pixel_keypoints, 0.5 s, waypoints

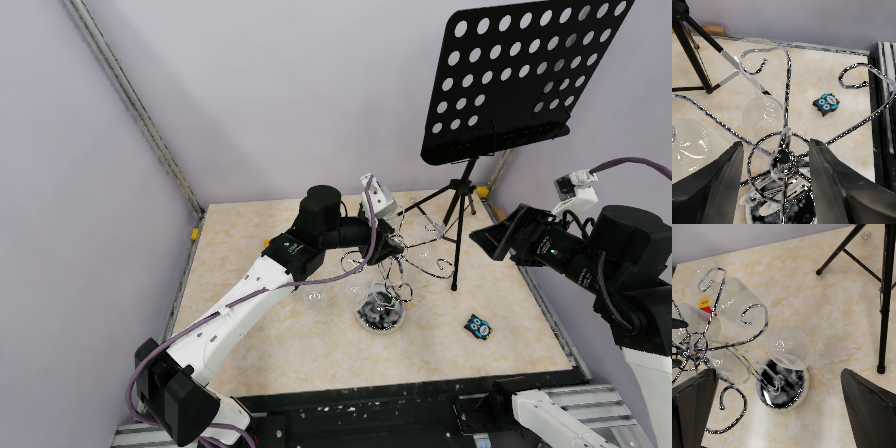R 304 21 550, -33 -47 82, 90 10 43, 86. L 125 32 603, 96 -8 26, 23 73 -64, 46. Camera 845, -2 -64 -77

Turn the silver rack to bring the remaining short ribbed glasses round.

R716574500 L506527495565536499556506487
